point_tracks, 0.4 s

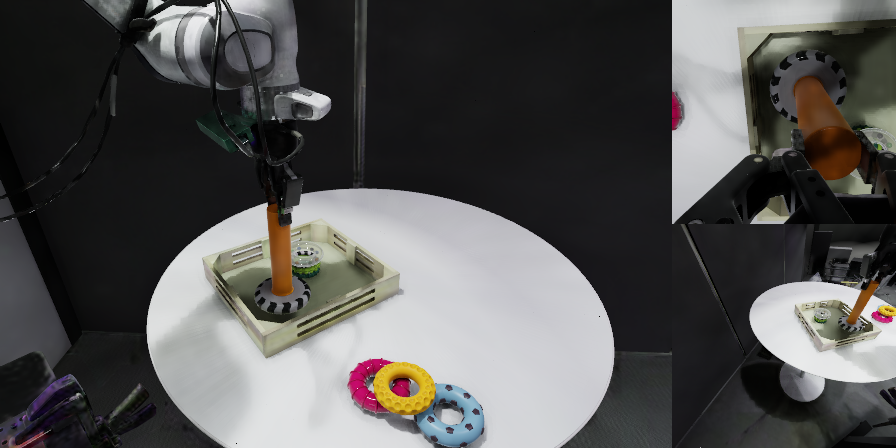R -95 -16 730, 1 89 46, -52 -39 76, 39. Camera 548, -1 -87 -49
0: (274.4, 145.8, 0.674)
1: (287.3, 221.5, 0.708)
2: (272.3, 208.2, 0.752)

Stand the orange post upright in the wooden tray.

0: (273.7, 157.8, 0.677)
1: (280.8, 227.4, 0.727)
2: (276.1, 222.3, 0.742)
